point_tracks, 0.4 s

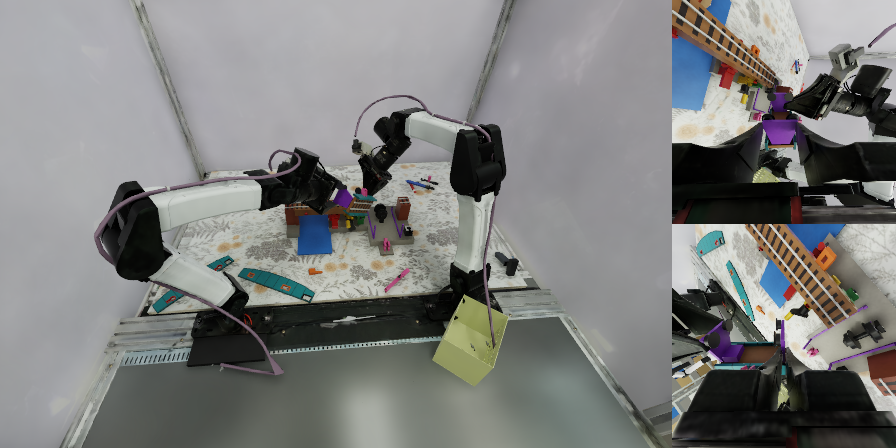R 90 -90 866, -62 64 44, 57 -1 82, 5. L -1 -85 793, 40 -16 90, 46 -82 -35, 53. Camera 707, 0 -73 -69
0: (393.5, 165.8, 0.812)
1: (363.6, 194.4, 0.855)
2: (367.5, 195.0, 0.876)
10: (316.0, 197.2, 0.685)
11: (341.9, 182.5, 0.780)
12: (329.9, 204.8, 0.806)

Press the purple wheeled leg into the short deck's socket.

0: (393.7, 165.7, 0.813)
1: (364.1, 194.2, 0.859)
2: (367.3, 194.6, 0.875)
10: (315.3, 197.4, 0.683)
11: (338.3, 188.4, 0.785)
12: (331.9, 200.1, 0.798)
